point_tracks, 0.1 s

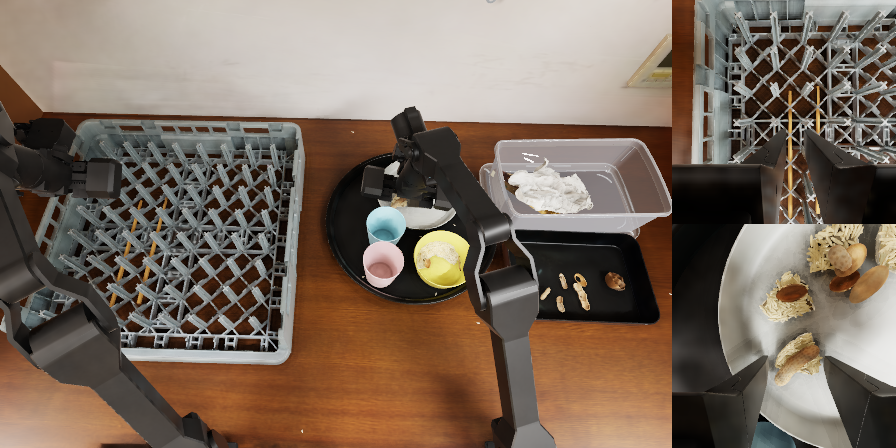R 139 -49 893, -9 31 95, 98 17 4, 42. L -434 -67 712, 1 7 100, 100 3 -1, 13. Camera 805, -1 -44 -90
0: (414.8, 178.7, 0.780)
1: (385.9, 199.1, 0.892)
2: (413.6, 204.0, 0.894)
10: (35.9, 172.0, 0.592)
11: (96.2, 185.6, 0.712)
12: (77.2, 185.0, 0.712)

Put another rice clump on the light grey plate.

0: (416.5, 172.5, 0.762)
1: (386.2, 194.2, 0.874)
2: (415.7, 199.5, 0.877)
10: (35.8, 171.9, 0.592)
11: (96.2, 185.6, 0.712)
12: (77.1, 185.0, 0.712)
